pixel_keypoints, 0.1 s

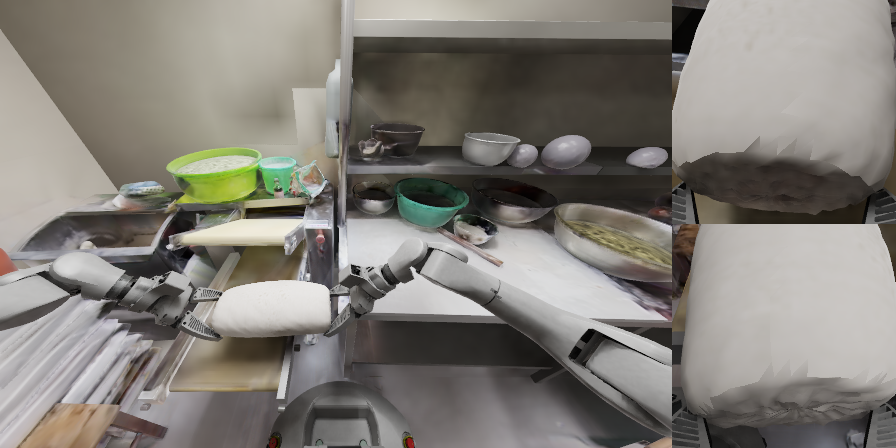R -24 281 606, -67 61 43, 0 -58 81, 119. L -347 286 594, 64 54 55, 17 59 -79, 119. Base. Camera 613, 1 -81 -59

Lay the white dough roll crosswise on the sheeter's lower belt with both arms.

R516609498489666505490606492 L342624493379674501391613489 B500500500
